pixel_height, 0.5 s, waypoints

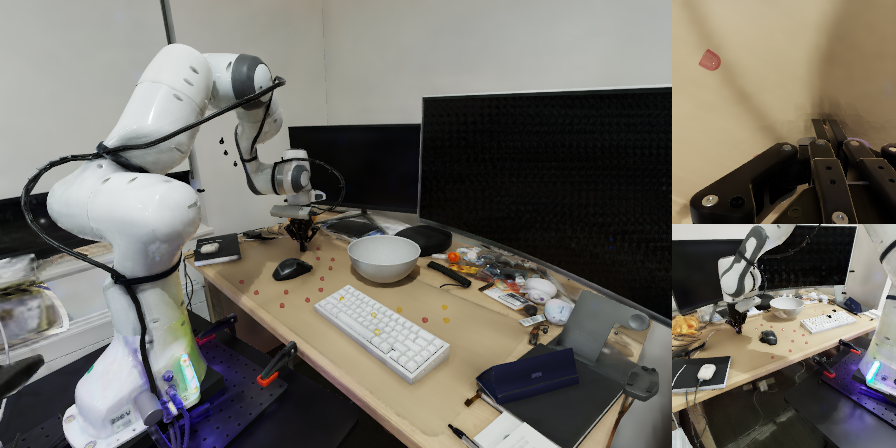R -134 490 1119, 0 100 0, -94 0 35, 8. Camera 503, -1 34 94, 100 4 0

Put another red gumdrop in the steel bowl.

R322225117500500500492
